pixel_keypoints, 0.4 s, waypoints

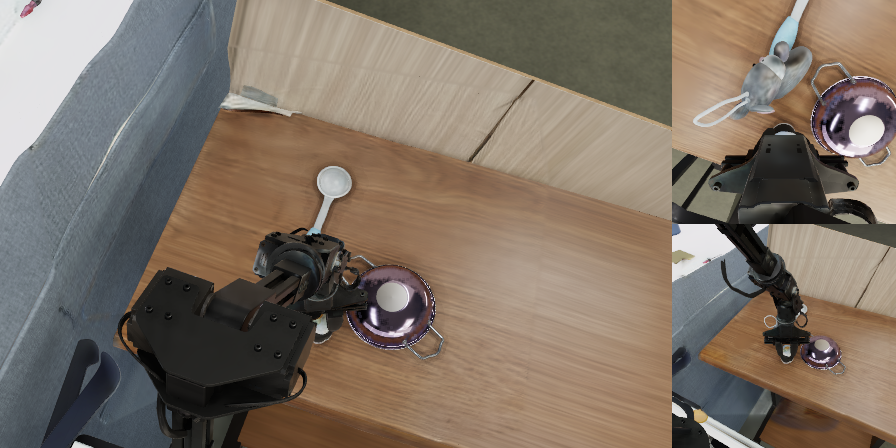R -19 100 910, -1 45 89, 99 -9 6, 21. Camera 894, 0 -43 -90

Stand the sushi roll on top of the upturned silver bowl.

R536517436520596444540596442
